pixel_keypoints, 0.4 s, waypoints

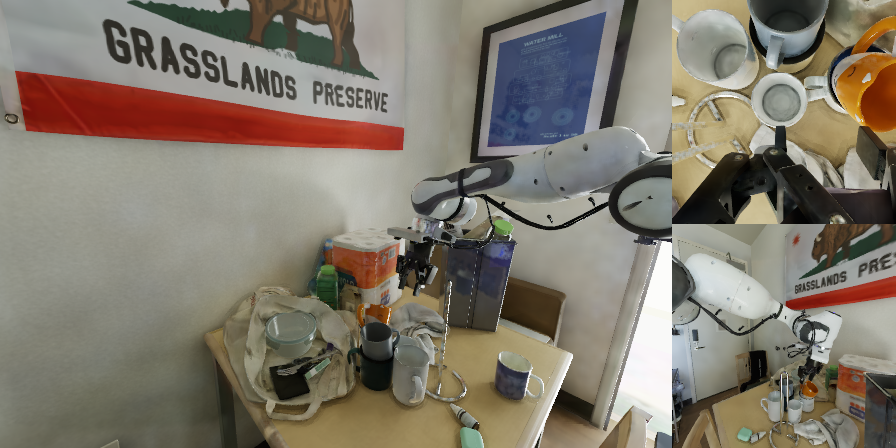R 222 201 823, -28 96 -1, -52 -14 84, 56. Camera 604, 1 -98 -22

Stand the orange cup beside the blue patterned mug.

R570559530567621518549606530
